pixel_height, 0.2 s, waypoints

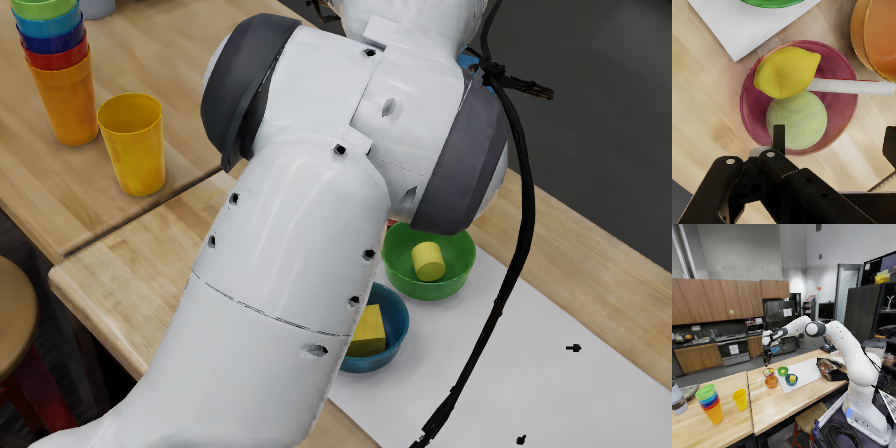R 72 836 983, -19 98 -1, -98 -19 -8, 72. Camera 965, 0 71 70, 100 0 0

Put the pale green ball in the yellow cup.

R390128124499504501499
